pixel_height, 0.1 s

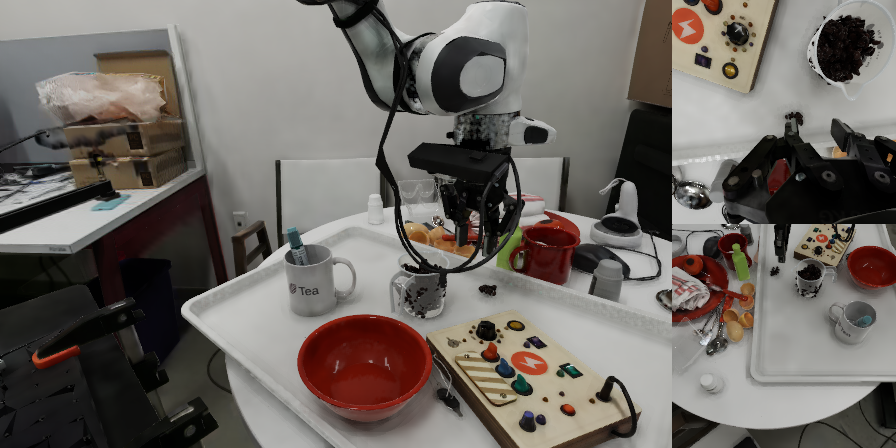R 207 292 571, -1 100 1, -61 -2 79, 41. Camera 396, -3 39 92, 100 7 0

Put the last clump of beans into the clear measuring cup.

R484247096497495499499
